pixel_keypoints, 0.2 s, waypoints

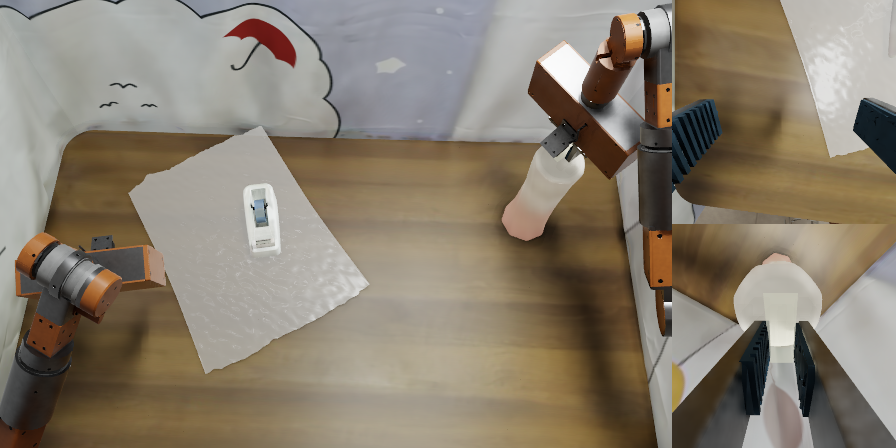R 327 -109 932, 14 26 96, -58 -76 29, 15. L -308 83 948, -4 18 98, 99 -12 6, 88. Camera 1055, 0 -41 -91

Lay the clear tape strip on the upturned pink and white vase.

R747341516737405514722382513 L257574500324580500245594500
